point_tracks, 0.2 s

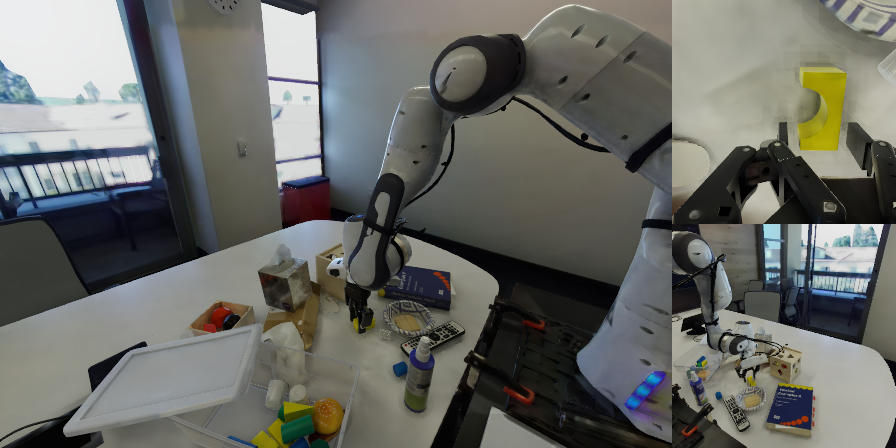R 66 301 812, 2 93 37, 38 34 -86, 53. Camera 603, -2 -93 -37
0: (358.2, 290.6, 0.767)
1: (352.6, 316.2, 0.843)
2: (363.4, 332.1, 0.781)

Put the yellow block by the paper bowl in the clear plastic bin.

0: (358.5, 290.1, 0.766)
1: (355.6, 320.2, 0.824)
2: (360.4, 327.2, 0.796)
